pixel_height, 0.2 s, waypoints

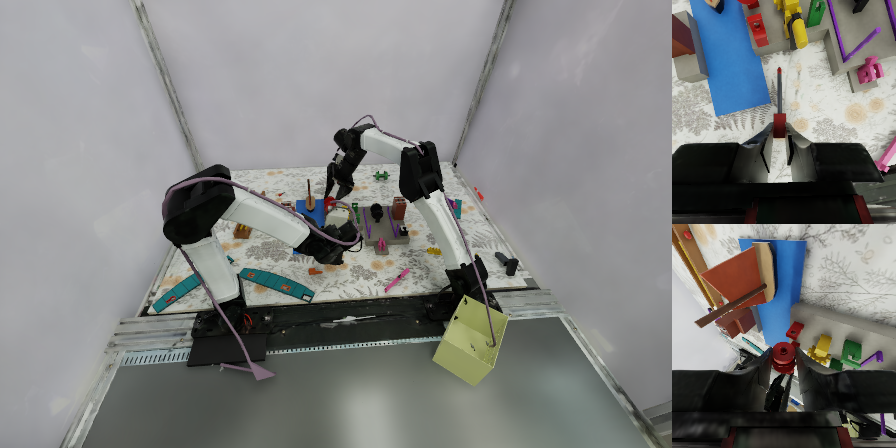R -18 610 785, -50 87 -2, 87 50 6, 35. L -13 656 566, 9 63 77, 98 6 -17, 20. Camera 707, 0 69 73, 100 0 0

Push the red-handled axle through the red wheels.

R331197097500500500465 L331246064511482494480
